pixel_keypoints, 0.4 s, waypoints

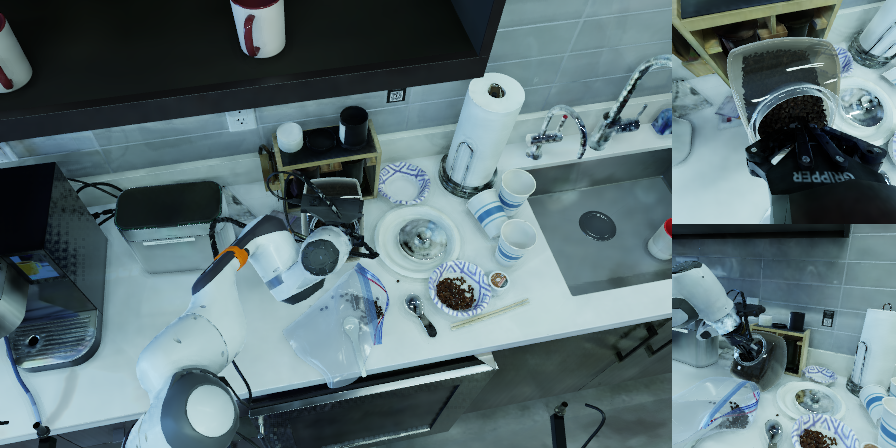R 10 23 1334, 11 -12 99, 99 13 -10, 5. Camera 1251, 0 -54 -84

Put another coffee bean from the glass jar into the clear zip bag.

R502533445498522450505521452
